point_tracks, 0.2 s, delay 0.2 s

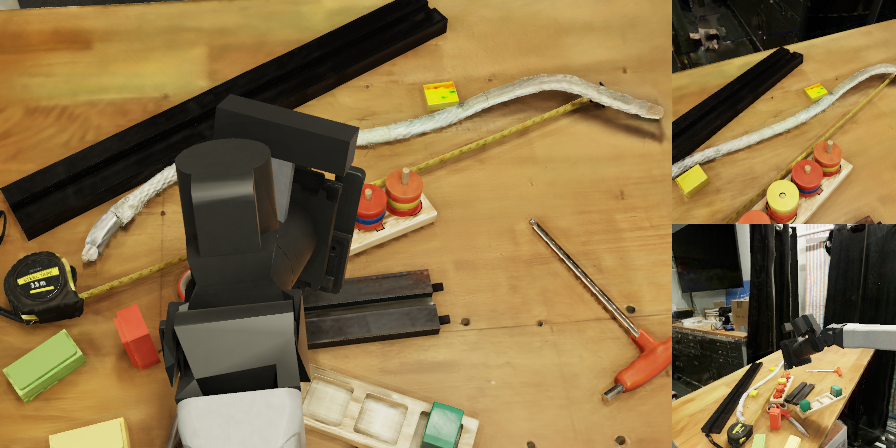R -25 2 749, 26 -45 85, 95 26 -15, 48. Camera 777, 0 -53 -85
0: (257.7, 303.6, 0.647)
1: (267.6, 216.2, 0.755)
2: (345.5, 237.9, 0.744)

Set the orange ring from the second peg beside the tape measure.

0: (244.2, 299.8, 0.692)
1: (262.3, 220.6, 0.801)
2: (335.1, 244.5, 0.788)
